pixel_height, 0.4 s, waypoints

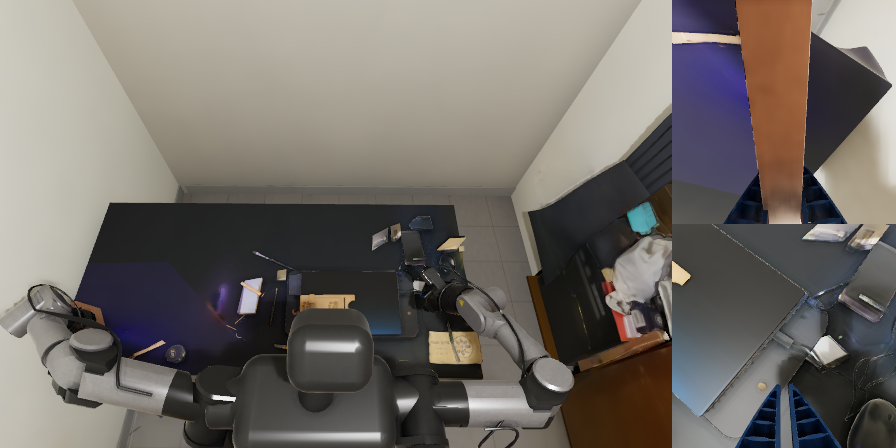R 296 1244 462, -35 85 40, 76 0 65, 6. L -774 1193 332, -13 99 7, -86 -8 -50, 18. Camera 1402, 0 86 51, 100 0 0

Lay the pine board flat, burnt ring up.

R424295157500500500499 L082329212501499501482
